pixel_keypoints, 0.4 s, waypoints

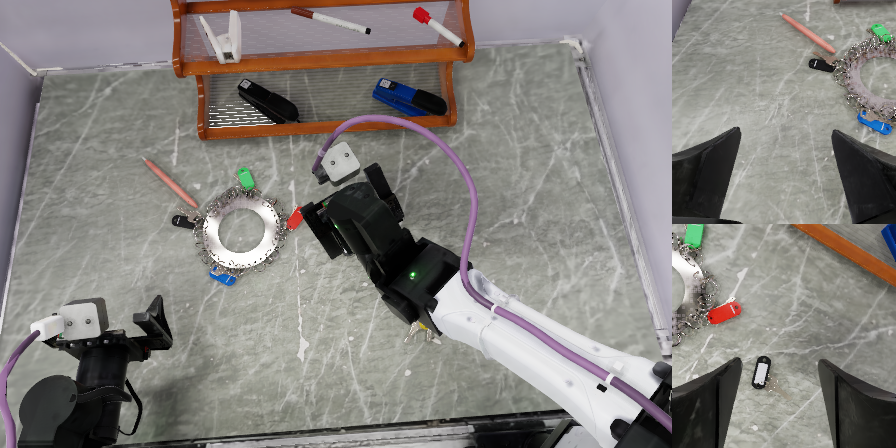R 20 -22 678, -32 -51 80, 85 -52 0, 73. L -317 121 649, -12 -82 56, 99 -9 9, 89. Camera 748, -1 -31 -95

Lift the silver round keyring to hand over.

R453466574412482568449431593 L278742500
